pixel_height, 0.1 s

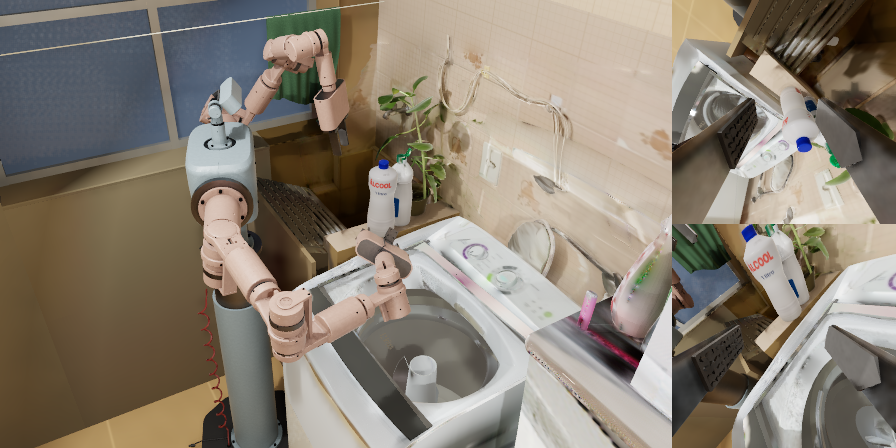R 125 961 1325, 3 37 93, 87 45 -21, 82. L 14 809 1598, 18 98 0, 34 -6 94, 56. Camera 1603, 0 56 83, 100 0 0

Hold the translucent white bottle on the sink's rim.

R378227645509497472499 L341146792500499500499
